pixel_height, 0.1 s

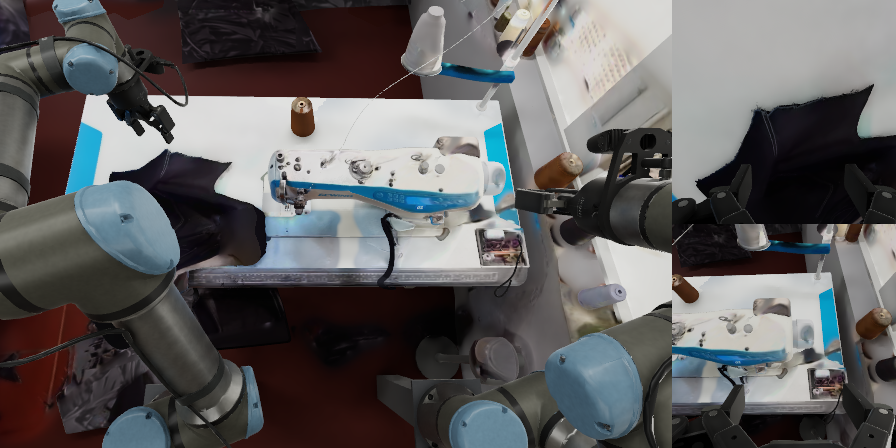R 354 544 229, -2 88 48, 100 2 1, 87. L -391 842 487, 12 96 -25, 92 -20 -33, 81. Camera 962, 5 95 31, 100 -5 0

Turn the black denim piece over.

L127148112515535502499
